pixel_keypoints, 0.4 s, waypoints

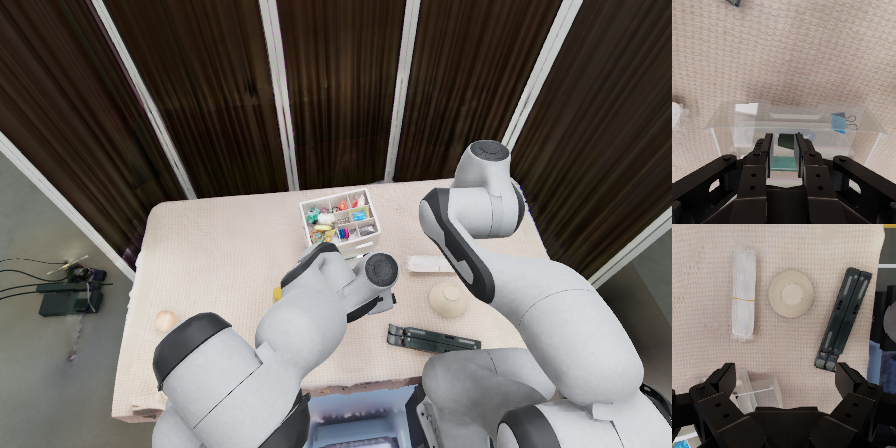R 283 49 995, 1 56 83, 6 83 -56, 85. L 74 160 1114, -5 21 98, -96 25 -11, 20. Camera 1182, -3 -56 -83

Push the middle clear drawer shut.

L532607507519612506530607506
